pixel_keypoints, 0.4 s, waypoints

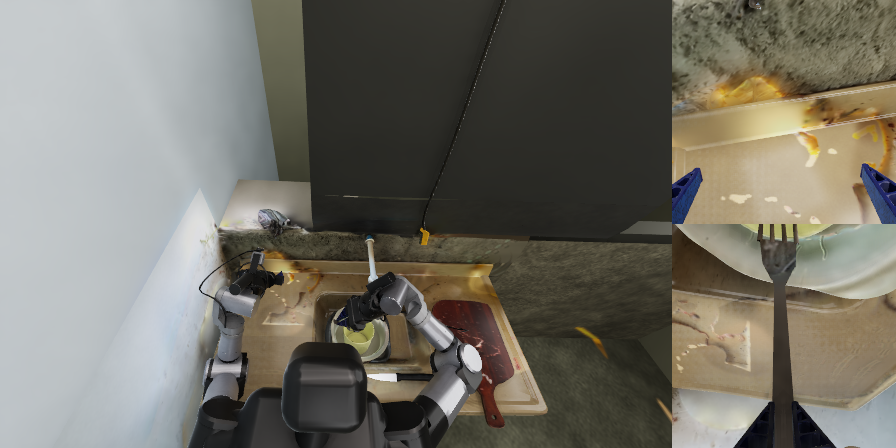R 11 364 976, -56 54 63, 11 80 -59, 13. L -274 187 1062, 10 -20 97, 99 14 -7, 103. Camera 1138, 3 -68 -73

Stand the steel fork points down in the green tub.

R532640585509650560509657568
